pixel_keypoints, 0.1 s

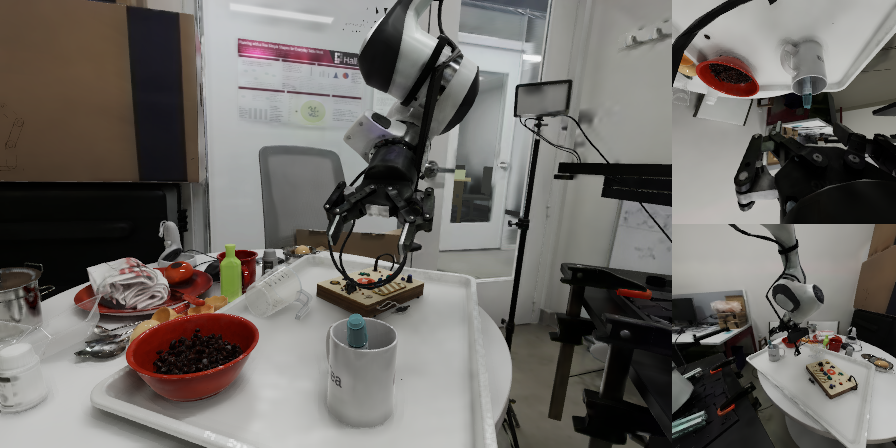R 35 29 432, -34 74 -59, 92 11 -39, 83. Camera 307, 3 -98 -19

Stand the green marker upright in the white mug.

R562402493505490490582501496
